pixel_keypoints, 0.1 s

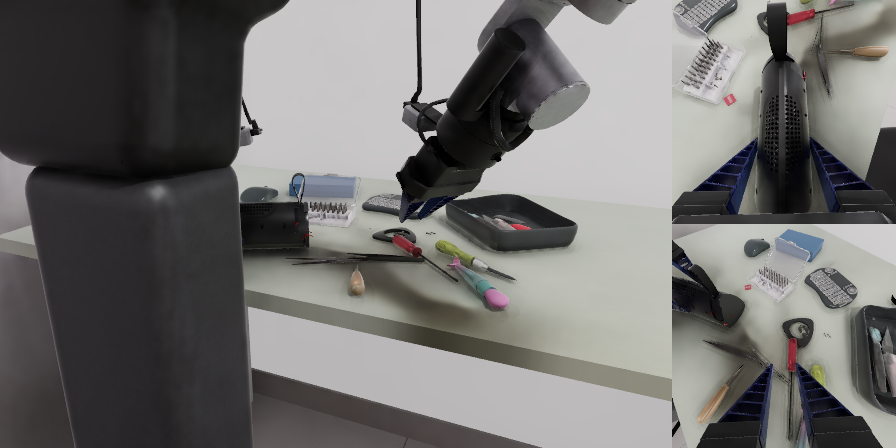R 114 -14 760, -35 49 80, 87 -15 47, 33. L -152 9 820, 61 73 31, 9 33 -94, 73. Camera 300, 0 -95 -32

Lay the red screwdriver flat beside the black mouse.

R620419494565492499593486493 L355424500405517524408501478
